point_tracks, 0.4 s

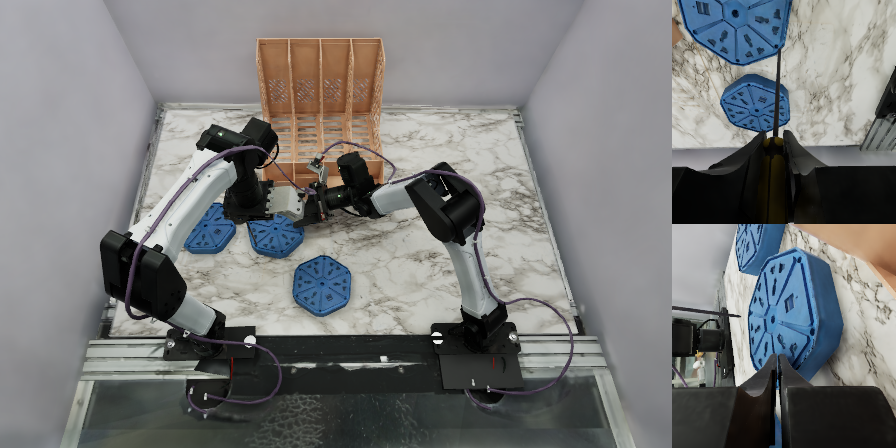R -97 -7 1054, -96 21 20, 21 -1 98, 0. L -205 -16 890, 3 46 89, -6 89 -46, 17. Camera 967, 3 -48 -88
0: (343.0, 210.9, 1.030)
1: (297.3, 221.2, 1.044)
2: (299.6, 221.1, 1.064)
10: (226.9, 187.1, 0.784)
11: (240.4, 224.4, 0.882)
12: (243.1, 209.4, 0.899)

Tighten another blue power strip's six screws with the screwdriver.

0: (343.4, 212.3, 1.034)
1: (298.2, 222.7, 1.052)
2: (300.7, 222.6, 1.072)
10: (255.8, 191.6, 0.779)
11: (270.7, 224.3, 0.881)
12: (263.7, 219.3, 0.887)
